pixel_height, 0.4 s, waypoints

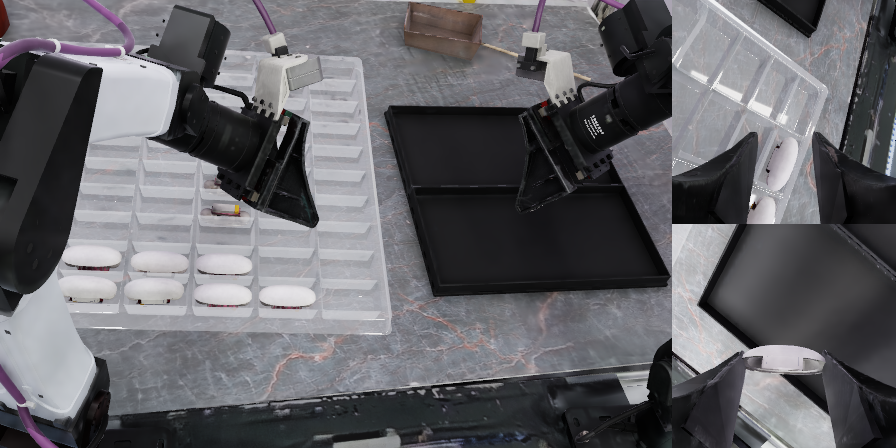R 333 610 578, -51 85 14, 67 28 69, 58. L 56 601 511, 85 50 12, 42 -52 -74, 41. Camera 713, 12 77 63, 99 -16 0

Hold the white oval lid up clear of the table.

R483166131524476537489 L306170140477474466507
